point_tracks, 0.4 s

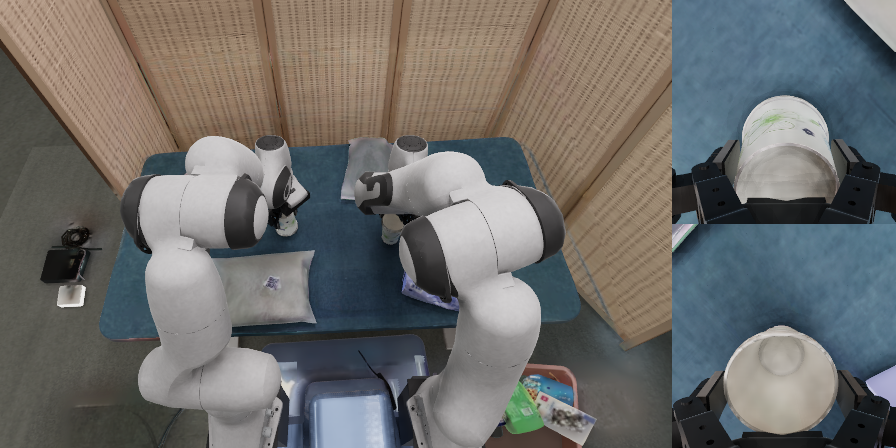R 171 -7 1204, 0 54 84, 77 54 -35, 72. L -158 -18 1271, 1 56 83, -69 61 -40, 62. Camera 1121, -1 -54 -84
0: (399.3, 197.3, 1.103)
1: (381.3, 213.3, 1.220)
2: (406.8, 230.1, 1.188)
10: (280.6, 194.6, 1.172)
11: (275.5, 226.3, 1.255)
12: (294.9, 210.6, 1.287)

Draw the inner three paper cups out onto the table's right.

0: (397.0, 199.4, 1.119)
1: (380.4, 214.3, 1.237)
2: (404.6, 231.6, 1.203)
10: (281.6, 195.4, 1.179)
11: (276.7, 226.3, 1.264)
12: (295.8, 210.3, 1.296)
